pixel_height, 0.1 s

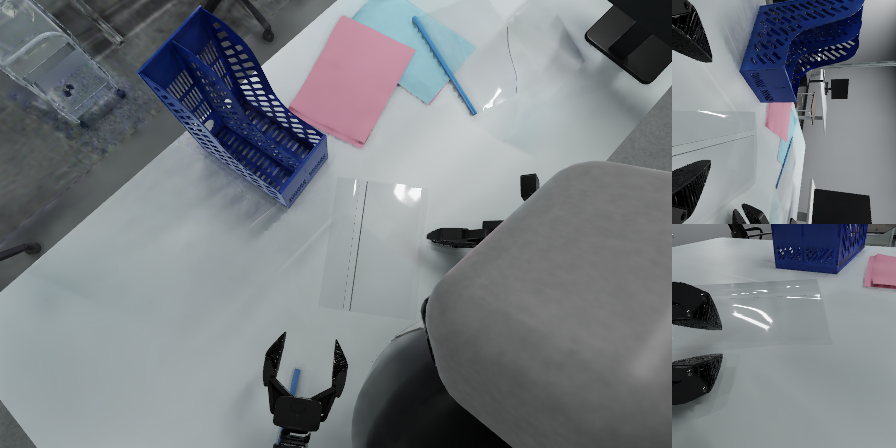R 222 833 156, -78 61 11, 60 79 -8, 24. L -46 738 -43, 14 17 98, 99 0 -14, 92. Camera 860, 0 98 22, 100 0 0

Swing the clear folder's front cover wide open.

R433239024500500500499 L312332123500500500499
